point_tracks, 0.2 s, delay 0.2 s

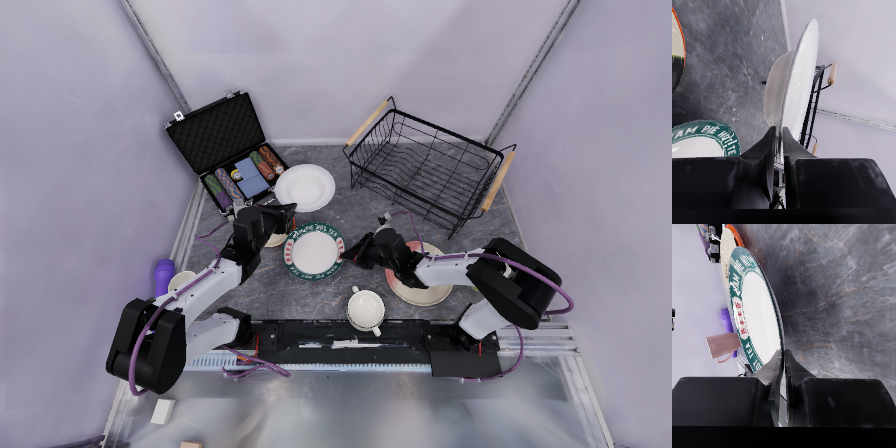R 27 94 855, -66 -18 73, 57 51 65, 4. L -131 -51 826, 25 -61 75, 12 -75 -66, 6. Camera 851, -3 -49 -87
0: (374.8, 266.2, 0.767)
1: (342.7, 252.9, 0.847)
2: (347.0, 256.4, 0.863)
10: (274.9, 232.7, 0.736)
11: (291.9, 203.4, 0.818)
12: (291.7, 210.2, 0.834)

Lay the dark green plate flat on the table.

0: (365.5, 272.1, 0.776)
1: (329.7, 269.9, 0.841)
2: (333.6, 271.4, 0.856)
10: (274.9, 232.7, 0.736)
11: (291.9, 204.1, 0.819)
12: (291.7, 209.4, 0.833)
